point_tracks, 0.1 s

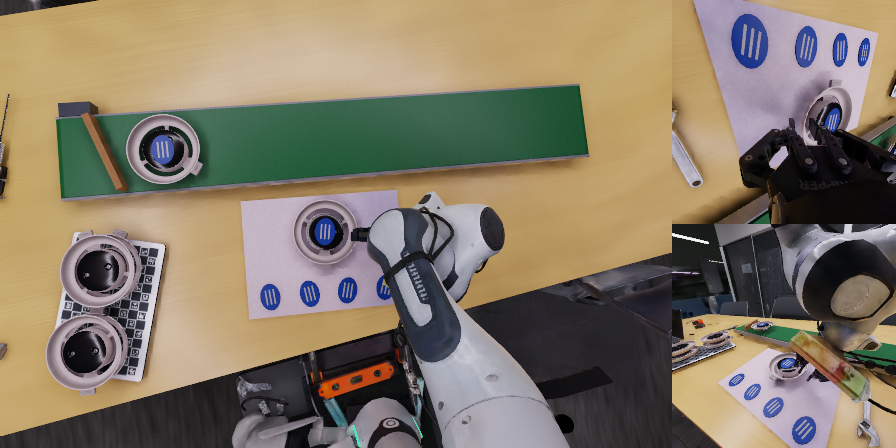R 57 29 863, -53 7 85, -85 -4 -53, 32. Camera 893, 9 -6 -99
0: (395.9, 234.2, 0.761)
1: (370.2, 236.8, 0.877)
2: (351.6, 236.4, 0.849)

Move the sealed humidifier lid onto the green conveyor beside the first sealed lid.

0: (391.5, 229.9, 0.763)
1: (365.9, 232.4, 0.878)
2: (347.3, 232.0, 0.849)
